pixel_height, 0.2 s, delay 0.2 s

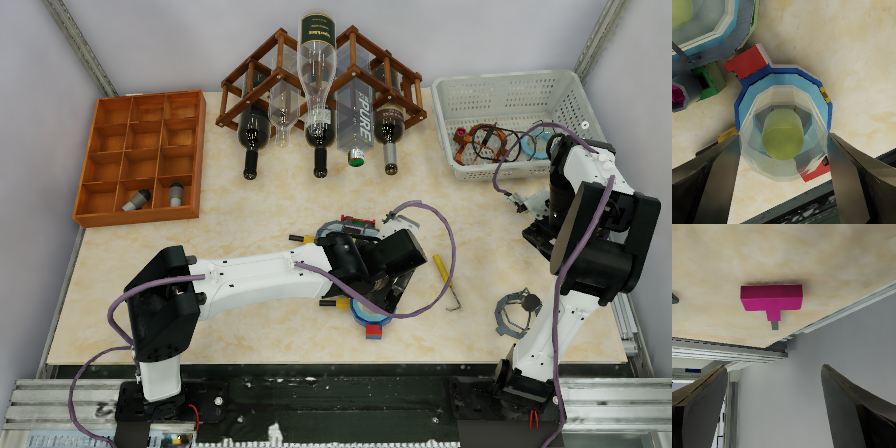R 434 890 393, 22 92 -32, 85 -2 53, 68. L 40 869 342, 26 87 42, 86 0 -52, 63. Camera 957, -3 87 48, 100 4 0

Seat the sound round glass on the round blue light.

R579264080505503502500 L376288088500500500515
